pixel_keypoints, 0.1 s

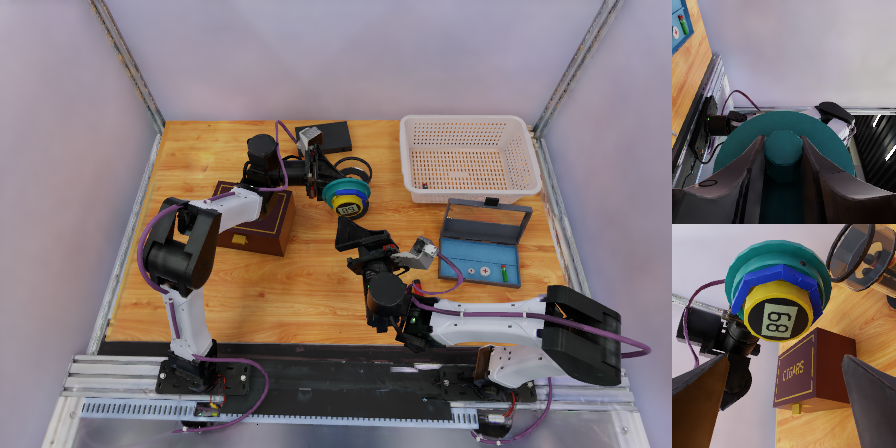R 39 13 840, -6 -86 51, 44 44 78, 84. L 25 -83 898, 100 -2 0, -1 -52 -86, 24. Camera 976, -2 -50 -86

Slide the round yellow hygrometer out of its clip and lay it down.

R524589503501490504532520500 L456444500512438512512446489
